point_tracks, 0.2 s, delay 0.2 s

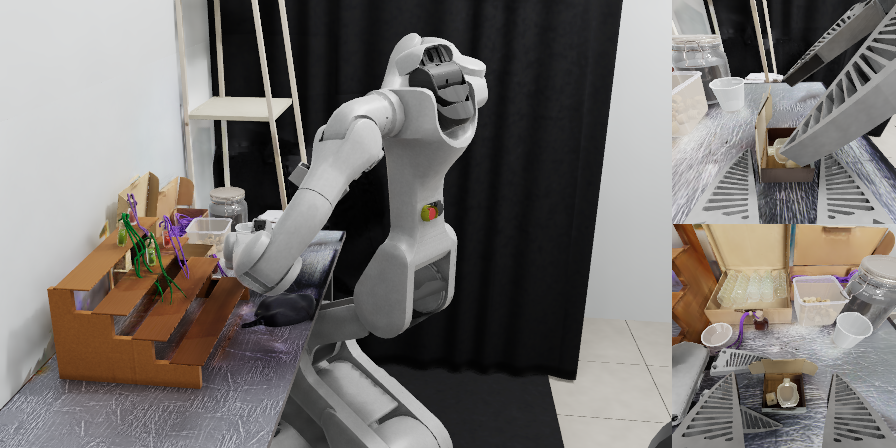R -152 33 2056, -66 65 38, 18 -34 92, 119. L -163 108 2066, 16 14 98, 98 5 -17, 86. Base. Camera 831, 0 -94 -34
0: (308.4, 207.0, 2.011)
1: (272.9, 246.0, 1.992)
2: (285.9, 227.4, 2.120)
10: (264.7, 259.6, 1.949)
11: (294.9, 265.1, 2.057)
12: (256.7, 262.9, 2.075)
base: (0.000, 0.000, 0.000)

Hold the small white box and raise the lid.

0: (308.3, 206.9, 2.011)
1: (272.7, 246.0, 1.992)
2: (285.9, 227.3, 2.120)
10: (264.5, 259.5, 1.949)
11: (293.1, 264.8, 2.058)
12: (258.5, 262.8, 2.075)
